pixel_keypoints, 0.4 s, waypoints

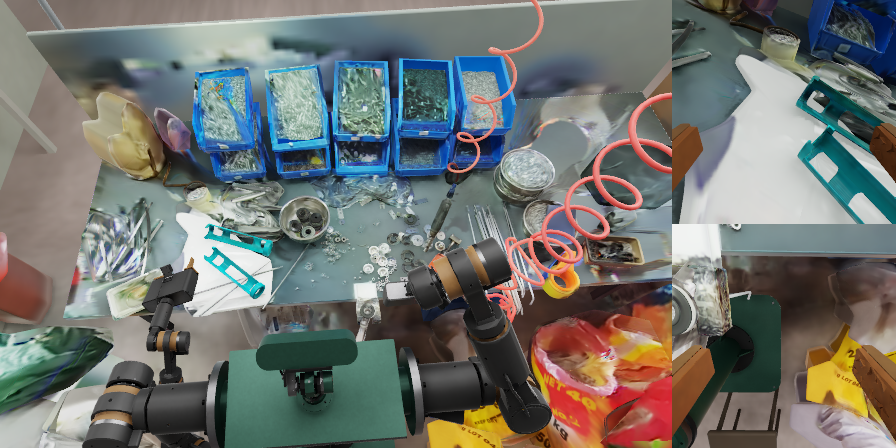R 202 228 1201, 1 39 92, 100 -9 2, 58. L -481 128 1262, -5 -62 78, 93 -31 -18, 72. Camera 1305, -1 -48 -88

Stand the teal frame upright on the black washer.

R599602484578615487601613487 L335605500358555500333568500
